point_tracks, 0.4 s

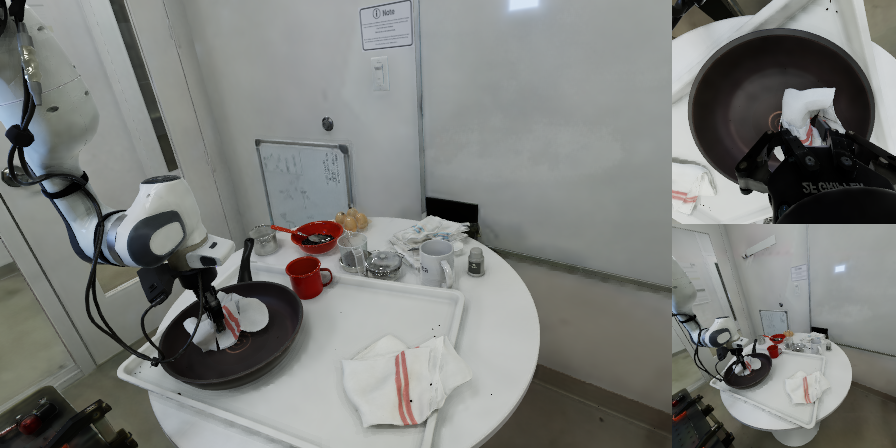R -266 216 839, 15 88 46, -56 -31 77, 51. Camera 589, -14 -88 -44
0: (199.7, 277.5, 0.783)
1: (221.8, 329.5, 0.811)
2: (211.7, 313.4, 0.866)

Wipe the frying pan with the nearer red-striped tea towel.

0: (208.9, 283.8, 0.766)
1: (227.5, 332.8, 0.806)
2: (222.5, 324.8, 0.832)
